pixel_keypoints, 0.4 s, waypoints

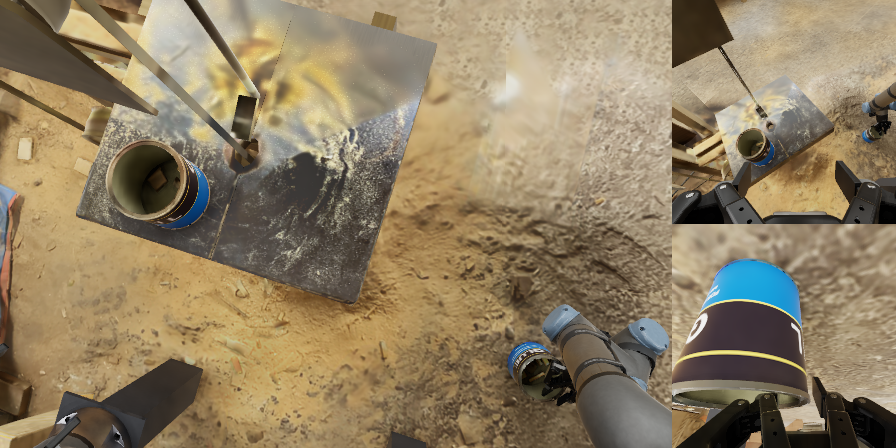R 507 400 1478, -37 58 72, 83 56 -2, 39. L -263 143 566, 43 -46 78, 67 74 6, 88. Camera 1620, -9 0 -100

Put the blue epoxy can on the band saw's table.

R746724509709751508716758508 L110879500
